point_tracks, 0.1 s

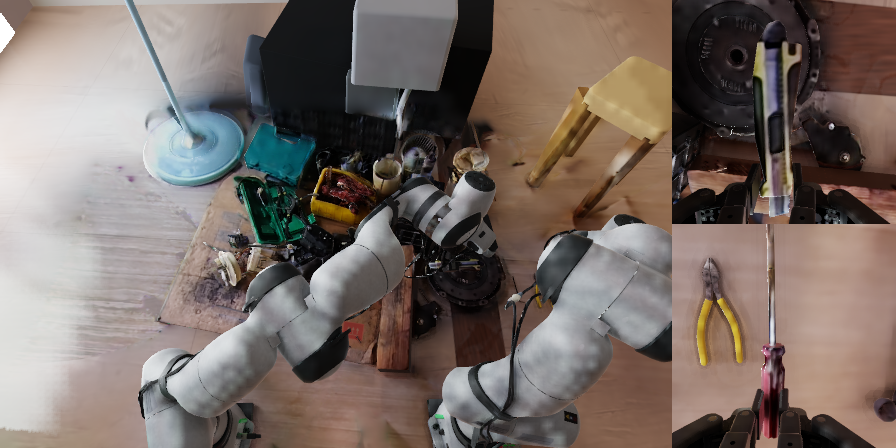R 728 219 1159, 14 63 77, 99 -7 -13, 16. L 305 115 1114, -1 60 80, 1 80 -60, 31. Camera 1187, -1 -54 -84
0: (594.3, 276.3, 1.067)
1: (573.2, 297.6, 1.161)
2: (586.0, 297.1, 1.157)
10: (452.4, 240.4, 1.017)
11: (443.6, 271.6, 1.099)
12: (440.5, 256.4, 1.129)

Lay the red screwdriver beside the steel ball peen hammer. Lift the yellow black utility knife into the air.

0: (607.9, 275.1, 1.087)
1: (588.9, 296.0, 1.180)
2: (595.9, 295.6, 1.177)
10: (458.5, 244.6, 1.033)
11: (448.9, 270.8, 1.122)
12: (447.6, 264.8, 1.134)
